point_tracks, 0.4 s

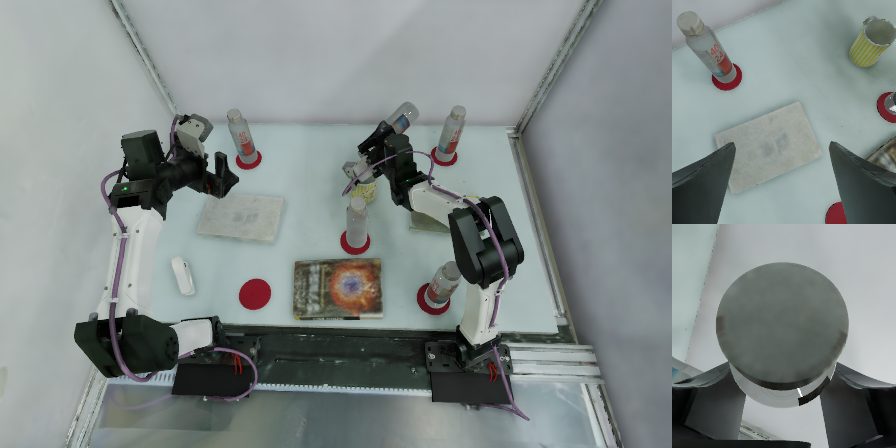R 135 -244 1000, -26 -63 73, -46 -59 -67, 58. L -269 -124 845, 45 -44 78, 87 42 -27, 87. Camera 950, -3 -50 -86
0: (403.1, 156.1, 0.912)
1: (390.8, 144.7, 1.026)
2: (380.2, 123.3, 0.974)
10: (177.5, 188.9, 0.752)
11: (237.1, 178.8, 0.831)
12: (200.7, 161.1, 0.860)

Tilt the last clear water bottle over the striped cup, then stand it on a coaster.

0: (401.3, 159.2, 0.925)
1: (388.4, 143.2, 1.028)
2: (381.3, 130.0, 0.995)
10: (177.5, 189.0, 0.752)
11: (237.2, 178.9, 0.831)
12: (200.7, 161.2, 0.860)
